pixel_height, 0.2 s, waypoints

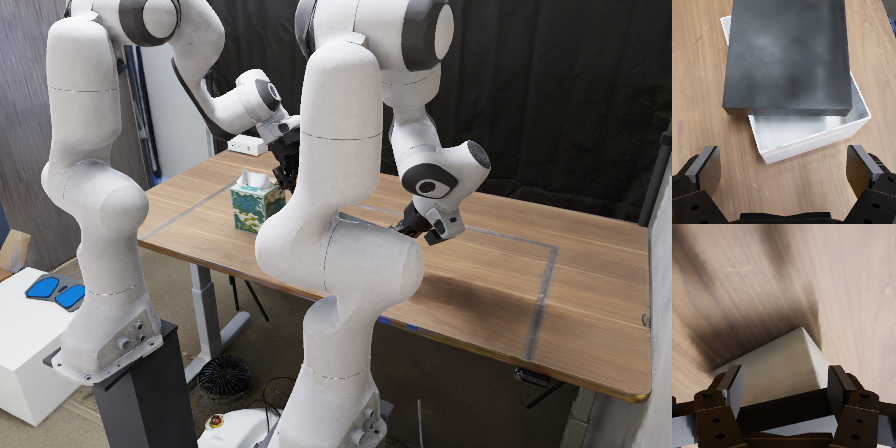R 132 665 1092, -46 83 31, -73 -16 -66, 50. L -69 601 1256, 46 83 -31, -59 2 -81, 74. Camera 764, 0 48 87, 100 0 0

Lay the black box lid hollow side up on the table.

R391243105493508513501 L299180189495498497501
